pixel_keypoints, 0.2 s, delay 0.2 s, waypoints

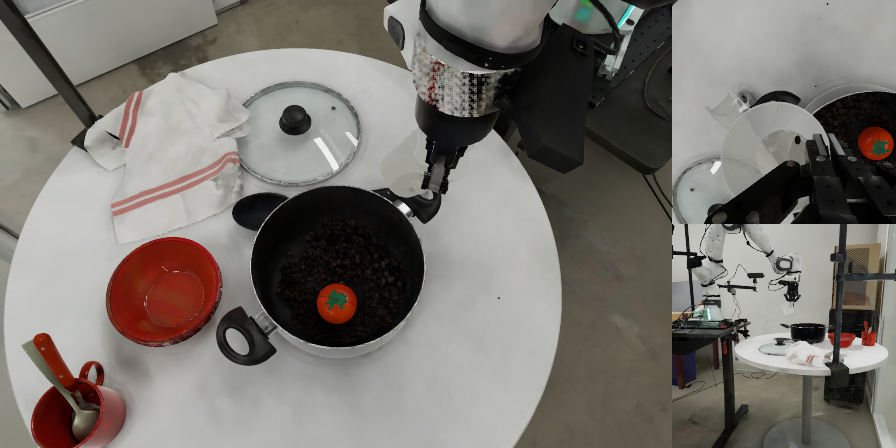R 117 -54 512, 6 42 91, -31 87 -38, 6. Camera 663, 0 -46 -89

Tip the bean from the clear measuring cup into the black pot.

R577360466558437476554459481
